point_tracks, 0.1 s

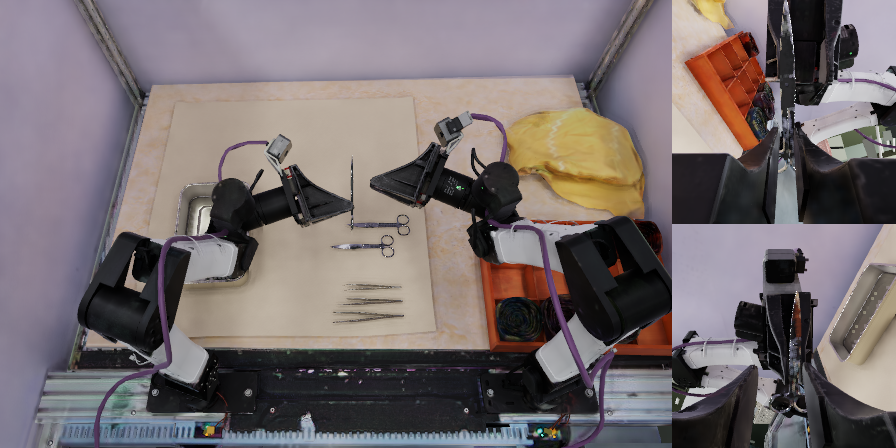R 75 -74 849, -92 -38 7, 4 9 100, 35. L 13 -36 861, 95 -32 3, -1 -12 -99, 9. Camera 960, -3 -48 -88
0: (445.2, 207.9, 0.840)
1: (380.7, 178.4, 0.821)
2: (379.1, 183.9, 0.876)
10: (278.3, 225.2, 0.857)
11: (343.8, 201.9, 0.846)
12: (343.6, 204.6, 0.875)

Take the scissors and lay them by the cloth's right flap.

0: (434.6, 207.2, 0.844)
1: (371.2, 175.6, 0.824)
2: (370.1, 181.3, 0.880)
10: (281.4, 218.9, 0.849)
11: (346.8, 193.8, 0.839)
12: (346.8, 195.3, 0.859)
